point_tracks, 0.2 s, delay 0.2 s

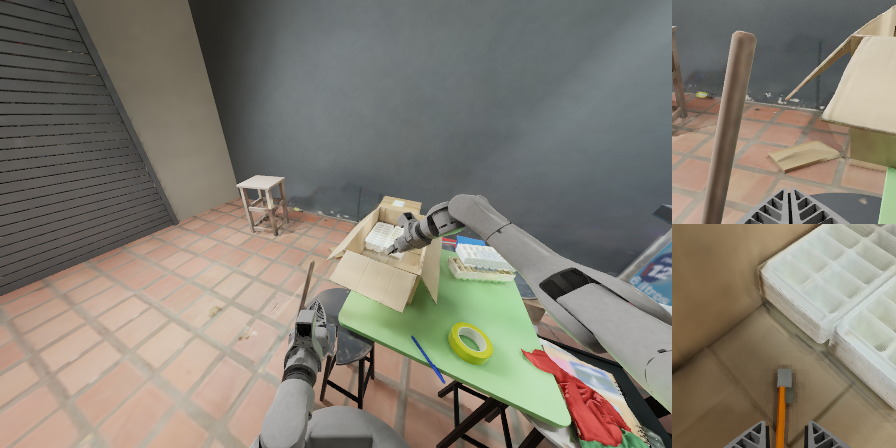R 242 121 837, -20 41 89, 95 -14 28, 19. L -62 265 625, 5 -21 98, 100 3 -5, 0. Base. Camera 664, 0 -86 -51
0: (405.5, 242.8, 0.730)
1: (387.3, 252.5, 0.832)
2: (395.0, 250.8, 0.843)
10: (310.4, 333.2, 0.507)
11: (320.2, 305.2, 0.624)
12: (314.2, 304.8, 0.625)
base: (0.000, 0.000, 0.000)

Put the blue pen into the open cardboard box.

0: (423.9, 237.3, 0.643)
1: (399.3, 246.3, 0.747)
2: (407.7, 244.3, 0.759)
10: (310.5, 333.2, 0.508)
11: (320.2, 305.1, 0.624)
12: (314.2, 304.8, 0.625)
